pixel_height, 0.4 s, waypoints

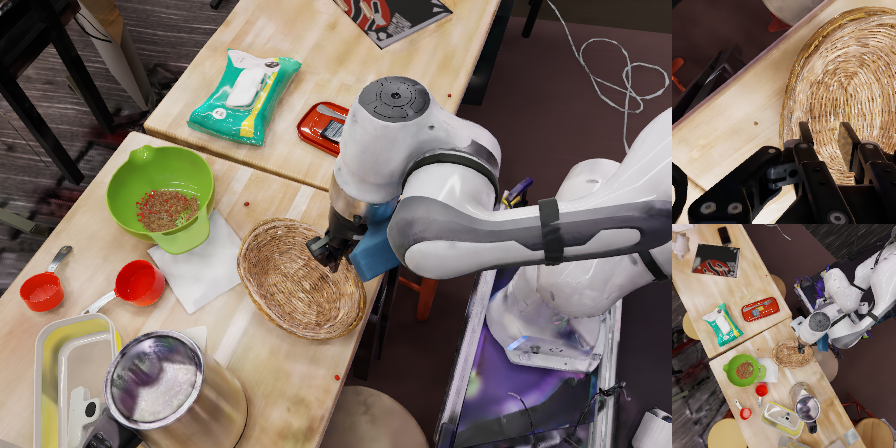R 5 732 378, -15 99 -3, -84 -14 -52, 26. Camera 848, 0 86 52, 100 1 0

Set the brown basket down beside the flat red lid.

R264294116521480471499
